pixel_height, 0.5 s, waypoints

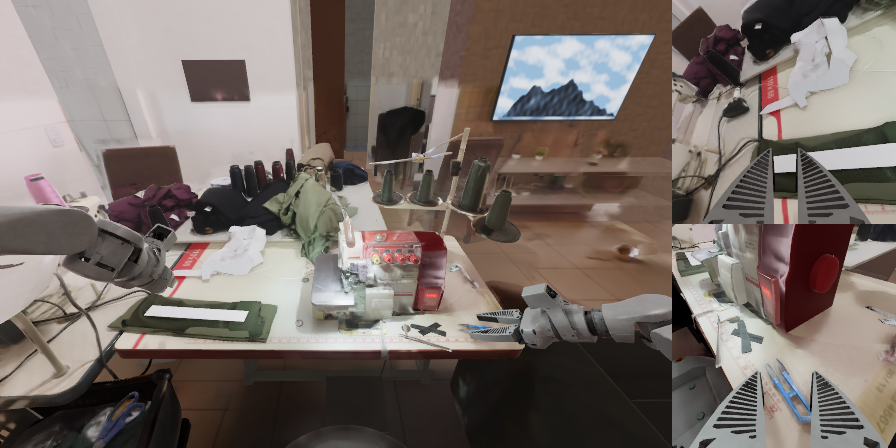R 392 624 503, -60 64 48, 63 1 77, 65. L -457 489 541, -31 73 60, 89 44 -8, 29. Base. Camera 645, 0 51 86, 100 1 0

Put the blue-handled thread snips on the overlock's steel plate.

R479327018500500500501 L164281157500500500501 B500500500
